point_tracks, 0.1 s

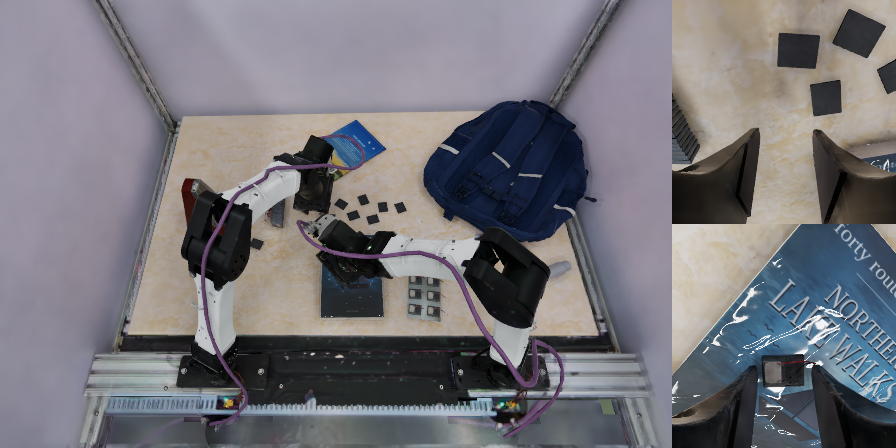R 20 113 1005, -31 8 95, 72 -63 29, 39. L -54 -36 1074, 12 15 98, 98 14 -14, 40. Camera 970, -3 -49 -87
0: (362.6, 271.4, 0.892)
1: (335.6, 277.9, 0.997)
2: (352.7, 262.1, 1.014)
10: (306.7, 200.7, 0.957)
11: (326.5, 211.6, 1.070)
12: (304.4, 208.7, 1.079)

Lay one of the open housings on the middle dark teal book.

0: (364.7, 270.2, 0.879)
1: (334.6, 275.5, 0.981)
2: (352.3, 260.0, 1.000)
10: (325.9, 199.1, 0.976)
11: (340.8, 212.0, 1.091)
12: (318.7, 211.6, 1.095)
